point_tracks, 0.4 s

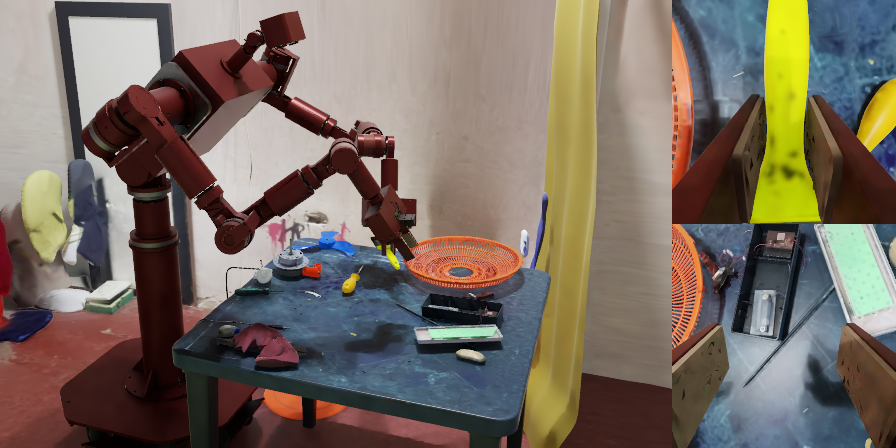R 172 58 1705, 55 78 29, -23 48 -85, 50. L 140 72 1947, -2 100 -7, -95 -4 -29, 17. Camera 830, 0 -94 -34
0: (382.2, 208.5, 1.671)
1: (411.8, 241.4, 1.735)
2: (407.5, 256.5, 1.676)
10: (389.1, 206.2, 1.956)
11: (382.1, 250.8, 1.942)
12: (394.9, 251.2, 1.953)

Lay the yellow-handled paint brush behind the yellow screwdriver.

0: (382.1, 208.5, 1.671)
1: (411.8, 241.3, 1.735)
2: (407.5, 256.5, 1.676)
10: (387.2, 214.0, 1.956)
11: (377.5, 258.0, 1.945)
12: (388.6, 259.2, 1.948)
